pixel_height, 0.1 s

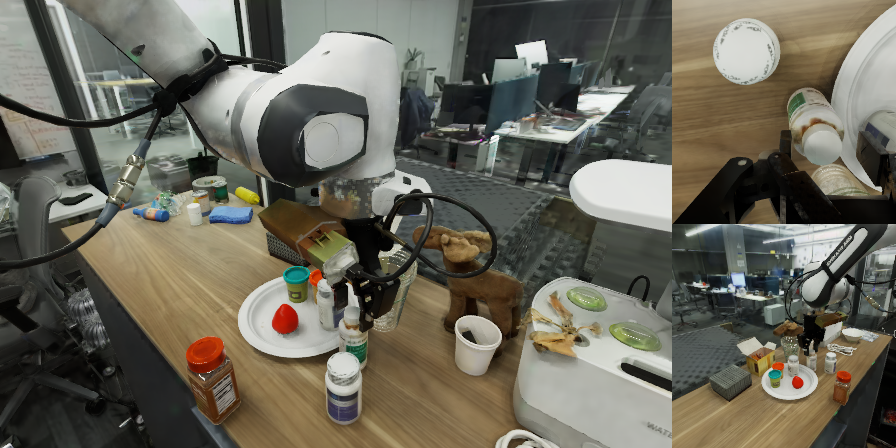R 18 332 379, -1 100 1, -61 -1 79, 47. Camera 423, -1 45 89, 100 2 0

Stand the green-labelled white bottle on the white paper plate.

R355315090500500499460
